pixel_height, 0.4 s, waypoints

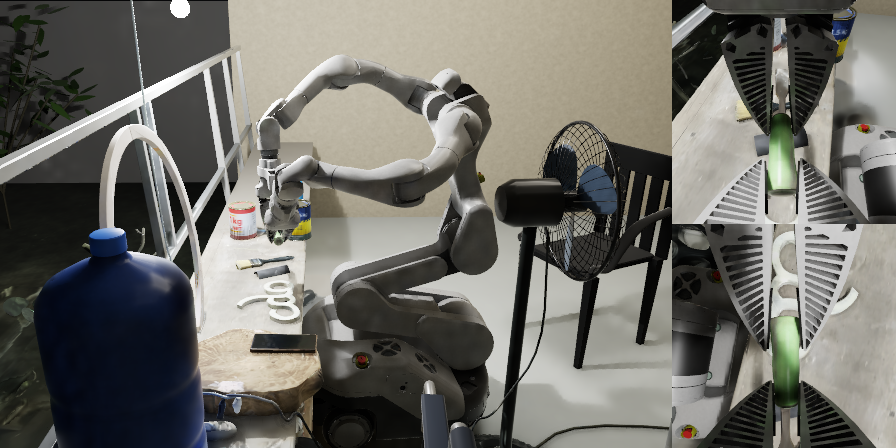R -201 698 1839, 4 99 -16, -97 0 -25, 24. L -184 699 1782, -17 75 64, 97 1 25, 31. Camera 877, 0 34 94, 100 0 0

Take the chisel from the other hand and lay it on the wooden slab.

R275232179500500500533 L278239177500500500469
